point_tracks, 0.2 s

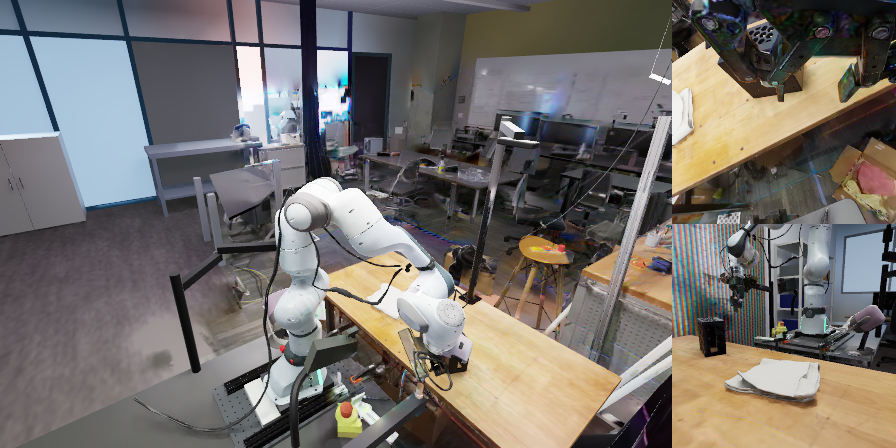R 300 439 1074, 6 65 76, 26 73 -64, 58. Camera 1000, 0 -92 -40
0: (435.4, 346.6, 0.983)
1: (423.8, 348.5, 1.099)
2: (434.4, 372.4, 1.049)

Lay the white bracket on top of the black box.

0: (420.9, 357.7, 0.982)
1: (414.0, 363.2, 1.092)
2: (415.5, 387.9, 1.034)
